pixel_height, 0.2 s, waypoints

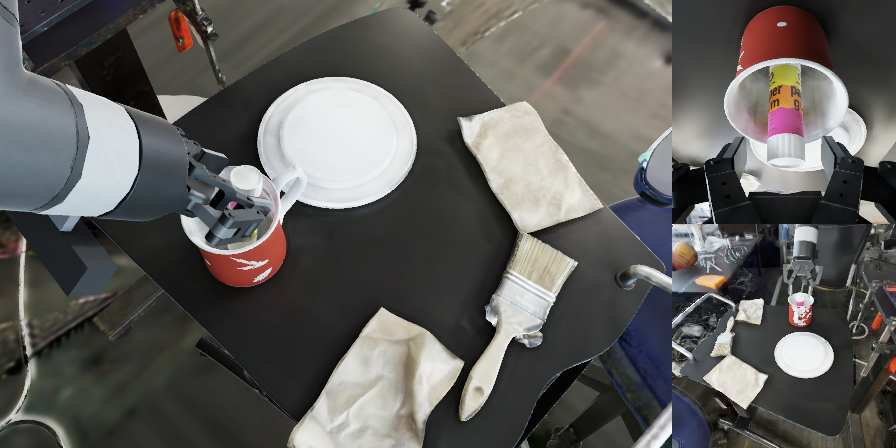R -90 412 246, 39 84 37, -68 -1 74, 55. Camera 541, 0 89 45, 100 0 0

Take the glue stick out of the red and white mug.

R237185125500500500501
